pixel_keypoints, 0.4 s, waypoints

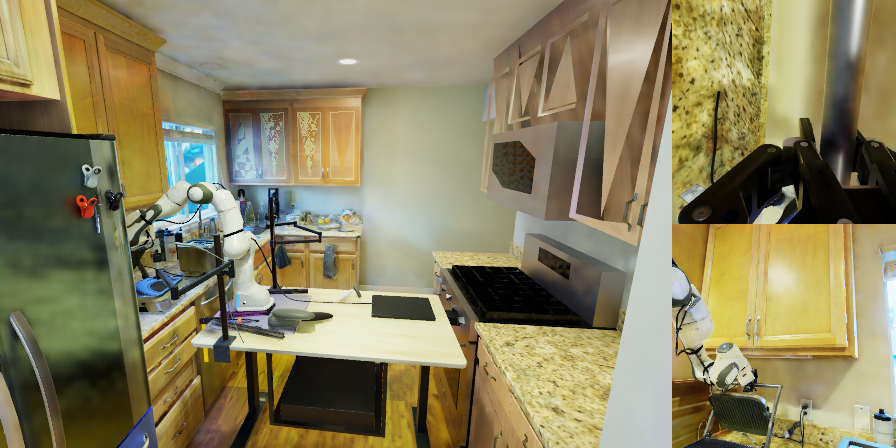R -1274 133 1683, -84 54 10, -55 -82 -15, 20. Camera 772, 0 -98 -20

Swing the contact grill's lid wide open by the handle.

R275524504260545505257541507
